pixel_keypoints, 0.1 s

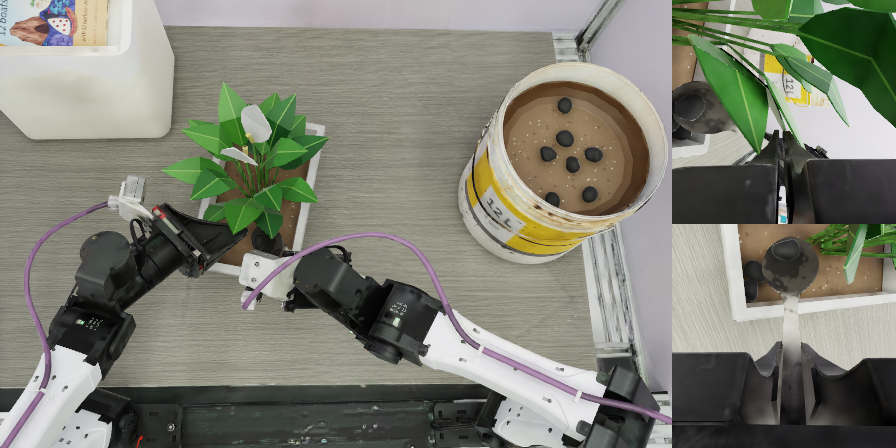R -42 56 895, -57 -28 77, 23 -96 -18, 15. L -144 8 864, 67 -58 47, 26 -41 -88, 0. Camera 1054, 4 -31 -95

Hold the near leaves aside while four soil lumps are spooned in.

R520602497474566500473547499 L333587500401504500399512500
